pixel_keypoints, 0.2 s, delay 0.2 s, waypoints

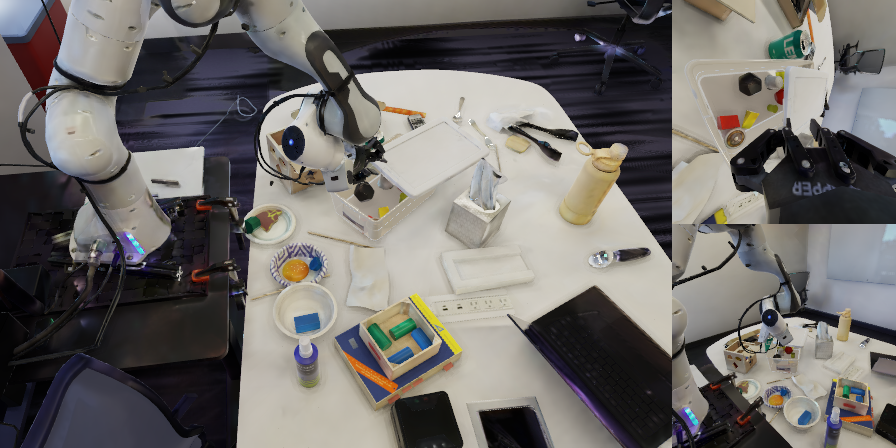R 111 -154 1274, 58 4 82, 54 -77 -35, 37. Camera 1087, 0 -63 -78

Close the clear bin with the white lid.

R526413537543436535556408534
